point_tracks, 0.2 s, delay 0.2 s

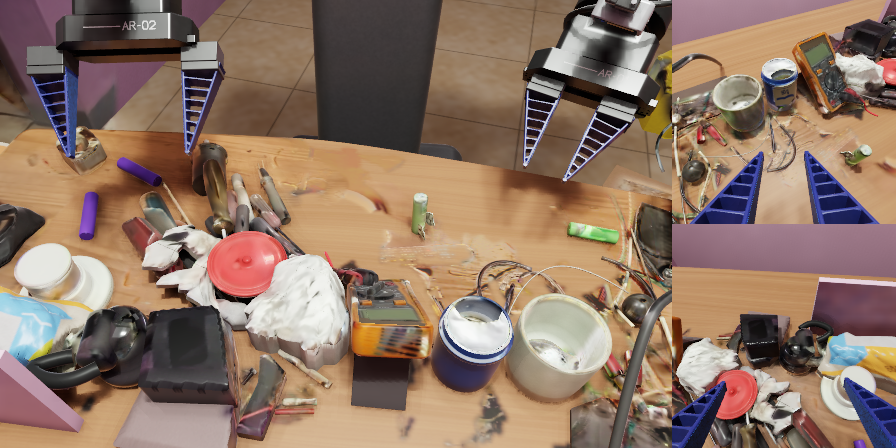R -186 -70 469, 3 100 -9, -100 3 -1, 103. L 210 -58 520, -46 89 -8, -85 -41 34, 38. Camera 501, -1 -63 -78
0: (129.1, 16.9, 0.480)
1: (197.6, 143.2, 0.470)
2: (59.4, 147.4, 0.469)
10: (598.8, 61.6, 0.529)
11: (519.6, 155.2, 0.529)
12: (577.4, 177.0, 0.510)

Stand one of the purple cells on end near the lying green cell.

10: (626.1, 51.5, 0.507)
11: (545.4, 152.7, 0.512)
12: (608.1, 174.5, 0.493)
